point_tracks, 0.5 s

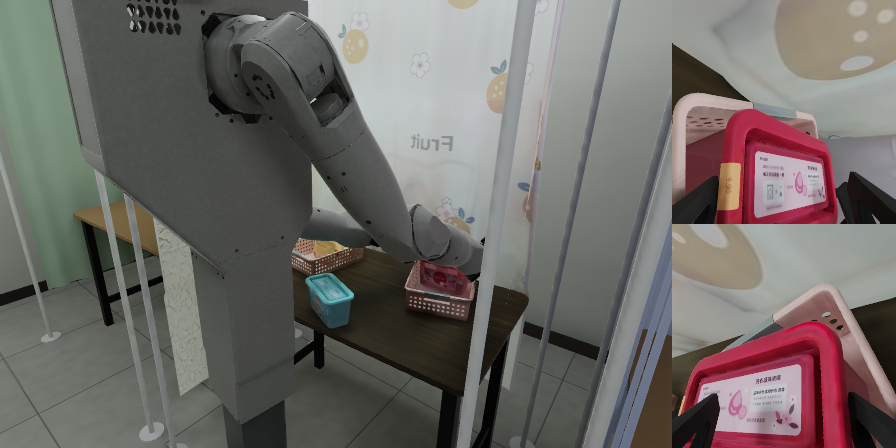R 436 136 1398, 9 18 98, 64 74 -19, 79. L 326 95 1466, 88 29 38, 46 -69 -55, 78. Base. Head 0 62. Camera 723, 0 -94 -34
0: (470.1, 260.2, 1.280)
1: (452.0, 252.6, 1.407)
2: (472.0, 274.3, 1.388)
10: (398.7, 241.1, 1.421)
11: (433.9, 241.0, 1.439)
12: (418.2, 258.8, 1.493)
base: (0.000, 0.000, 0.000)
head: (0.000, 1.078)

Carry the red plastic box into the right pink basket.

0: (475.0, 261.5, 1.273)
1: (456.0, 253.7, 1.400)
2: (476.0, 275.3, 1.382)
10: (395.1, 241.6, 1.427)
11: (430.5, 241.8, 1.443)
12: (414.9, 259.5, 1.498)
